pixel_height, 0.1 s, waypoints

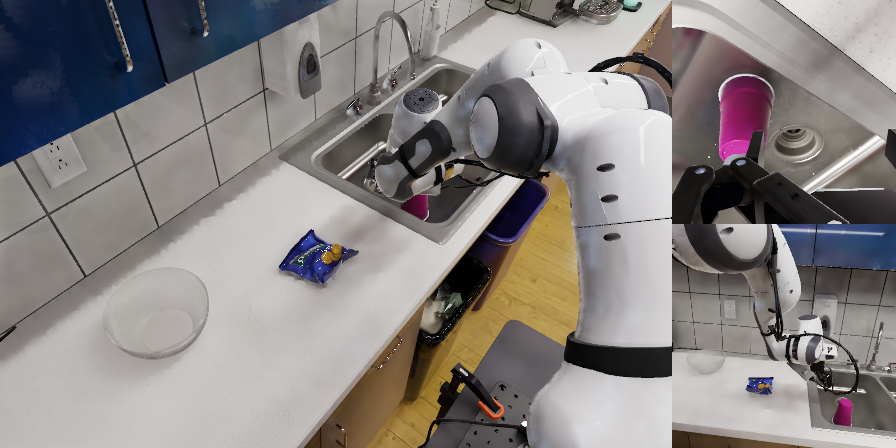R 148 806 916, -3 93 36, -100 -4 2, 87. Camera 881, 0 72 70, 100 0 0

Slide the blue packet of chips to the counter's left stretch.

R372196085489514500501
